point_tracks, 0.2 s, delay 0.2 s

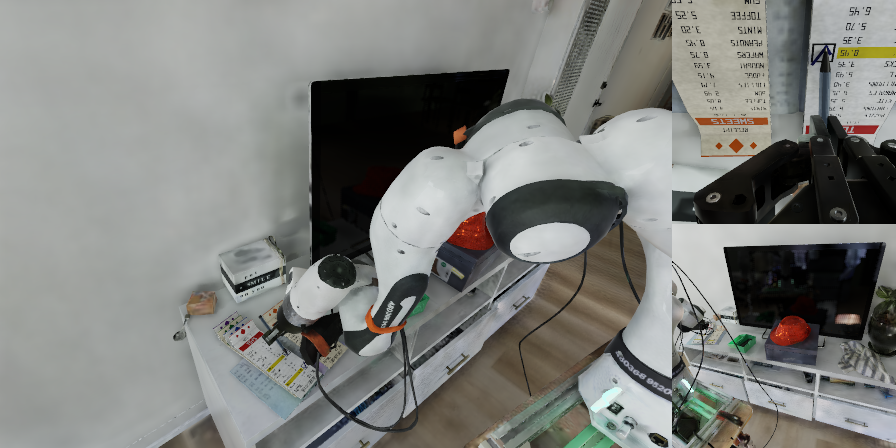R -153 276 816, -46 56 69, -59 39 -71, 7. Camera 731, 5 -85 -53
0: (292.8, 316.6, 0.733)
1: (278.9, 330.8, 0.825)
2: (271.1, 337.7, 0.806)

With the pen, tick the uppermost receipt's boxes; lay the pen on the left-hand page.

0: (281.1, 313.4, 0.697)
1: (273.5, 336.0, 0.783)
2: (267.4, 341.4, 0.768)
